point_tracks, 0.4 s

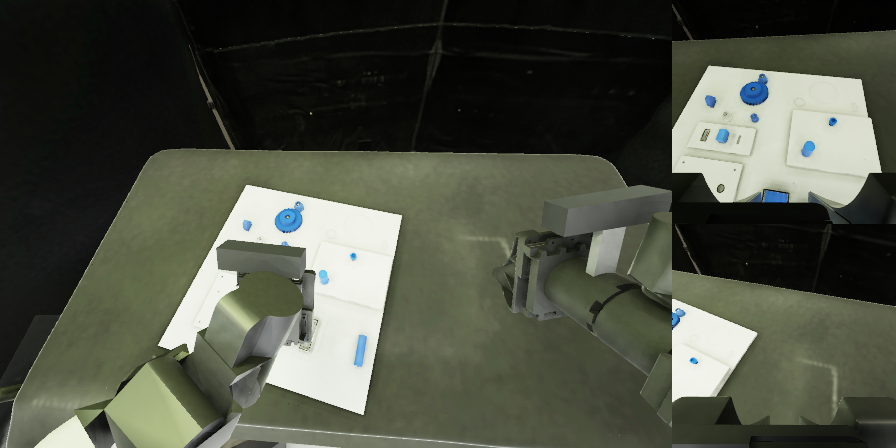R 243 70 391, -8 -34 94, 99 -16 3, 30. L -72 125 446, 13 -31 94, 99 10 -11, 48. Camera 543, -5 -51 -86
0: (590.1, 336.0, 0.278)
1: (492.6, 277.3, 0.390)
2: (527.7, 271.3, 0.391)
10: (261.8, 361.2, 0.333)
11: (311.7, 305.6, 0.442)
12: (269.9, 300.1, 0.449)

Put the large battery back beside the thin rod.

0: (590.1, 335.8, 0.278)
1: (492.7, 277.3, 0.390)
2: (527.5, 271.3, 0.391)
10: (241.9, 383.7, 0.355)
11: (301.5, 326.1, 0.456)
12: (263.3, 315.1, 0.469)
